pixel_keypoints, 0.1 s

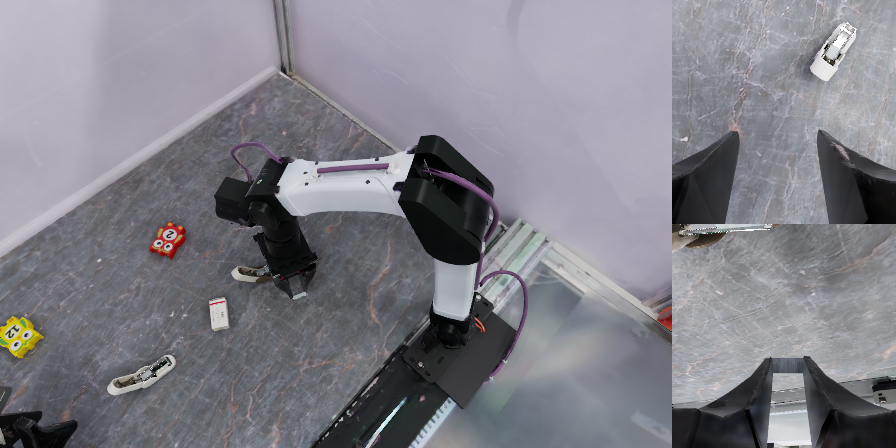R -73 113 781, 0 56 83, 91 -34 23, 24. L -421 290 635, 23 -40 88, 97 15 -18, 58. Camera 805, 1 -50 -87

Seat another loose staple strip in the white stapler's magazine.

R441562452432602469452591469 L142886500240803499194783500
